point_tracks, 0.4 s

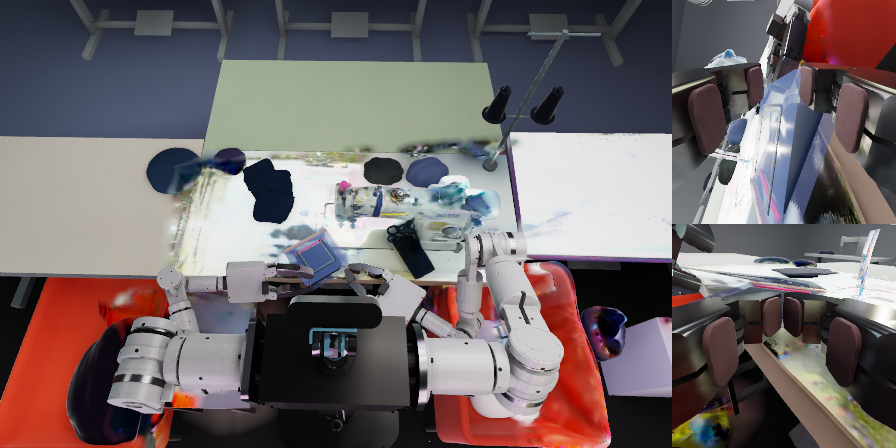R 42 164 1453, -79 -46 40, 60 -71 37, 17. L -89 195 1400, 99 -2 15, -7 81 58, 46. Camera 1393, -1 -46 -89
0: (375.3, 286.8, 1.405)
1: (344.7, 273.3, 1.446)
2: (350.7, 265.6, 1.459)
10: (275.8, 281.4, 1.382)
11: (310.3, 286.9, 1.419)
12: (310.9, 273.0, 1.381)

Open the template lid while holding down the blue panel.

0: (374.4, 286.3, 1.406)
1: (344.0, 272.6, 1.447)
2: (350.1, 264.9, 1.461)
10: (275.9, 281.1, 1.383)
11: (310.3, 287.0, 1.420)
12: (311.0, 272.7, 1.380)
